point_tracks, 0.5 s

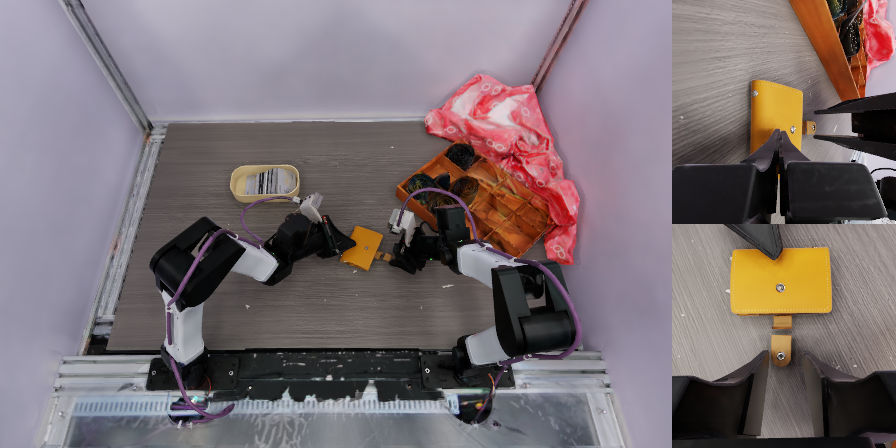R 147 78 1025, -75 2 67, 38 -80 46, 37. L 36 44 1040, 75 -30 59, 57 -17 -81, 0. Camera 966, -2 -49 -87
0: (438.4, 256.7, 0.945)
1: (391.1, 264.9, 1.012)
2: (398.4, 245.7, 1.038)
10: (313.1, 257.7, 0.969)
11: (352.5, 240.9, 1.032)
12: (347.8, 242.0, 1.048)

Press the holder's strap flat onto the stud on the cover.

0: (437.9, 259.7, 0.949)
1: (391.1, 267.8, 1.017)
2: (398.4, 248.8, 1.043)
10: (312.6, 259.6, 0.974)
11: (351.2, 244.2, 1.041)
12: (346.4, 245.3, 1.056)
